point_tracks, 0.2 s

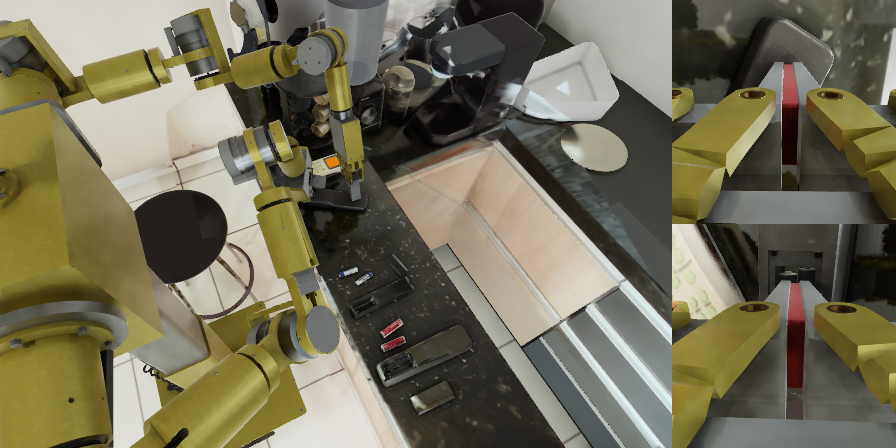R -70 -78 961, 5 16 99, -8 98 -15, 0. L 47 -75 966, 16 80 57, 34 50 -79, 0. Camera 811, 0 -53 -85
0: (300.8, 179.2, 0.843)
1: (307.8, 188.6, 0.963)
2: (307.1, 196.4, 0.959)
10: (348.1, 149.4, 0.897)
11: (356.4, 195.4, 0.958)
12: (353.3, 191.9, 0.974)

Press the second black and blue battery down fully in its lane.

0: (300.7, 179.2, 0.843)
1: (307.8, 188.5, 0.963)
2: (307.1, 196.4, 0.960)
